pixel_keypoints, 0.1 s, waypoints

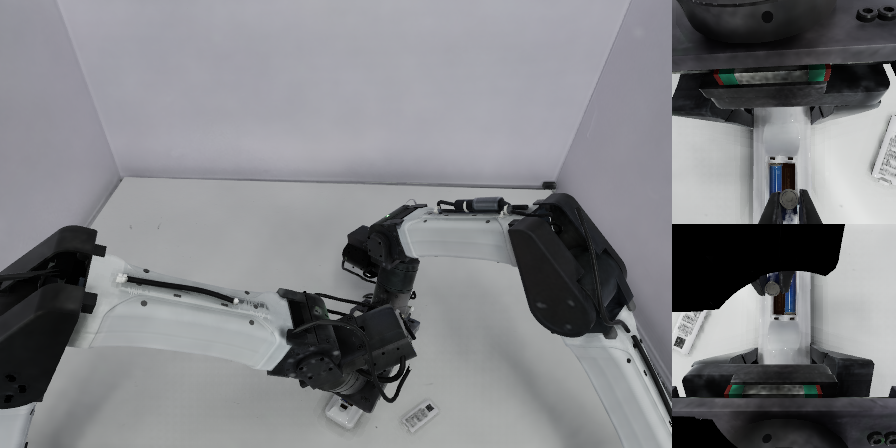R 61 231 737, -21 94 27, -86 -31 41, 50. L 35 227 662, 24 38 89, 85 36 -38, 9. Camera 671, 2 -76 -66

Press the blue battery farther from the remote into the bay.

R555611499554719503521695496 L506713517530732515518720511
